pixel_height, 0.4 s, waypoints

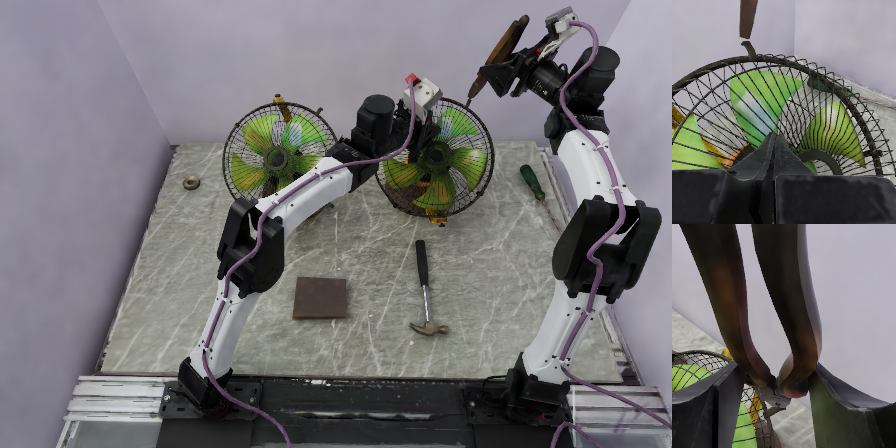R 311 488 735, -61 -12 78, 79 -3 62, 46. L 199 588 657, 84 6 54, 54 2 -84, 0. Camera 872, -2 82 57, 100 3 0

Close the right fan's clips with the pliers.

R490072358493500501454 L434139255493499507500
